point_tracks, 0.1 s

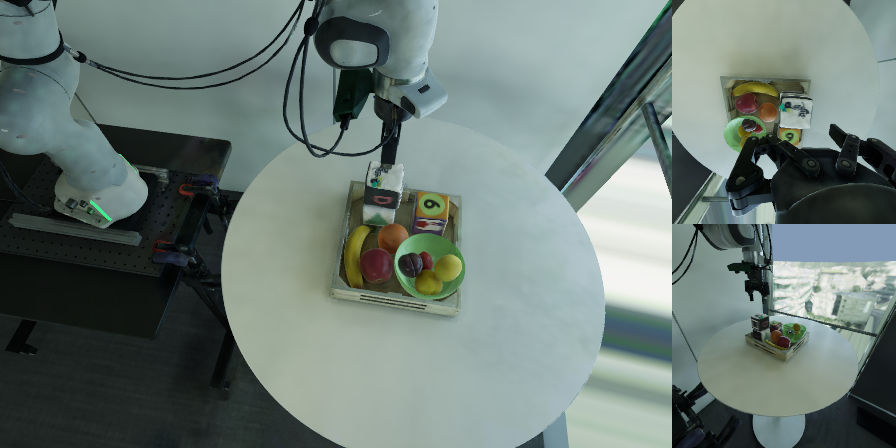R 108 -151 832, 1 51 86, 14 -85 50, 88. Camera 874, 1 -52 -86
0: (394.3, 107.6, 0.729)
1: (385.8, 171.8, 0.805)
2: (389.6, 132.3, 0.860)

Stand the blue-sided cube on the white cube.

0: (381.6, 101.6, 0.720)
1: (372.7, 167.3, 0.795)
2: (378.3, 128.0, 0.851)
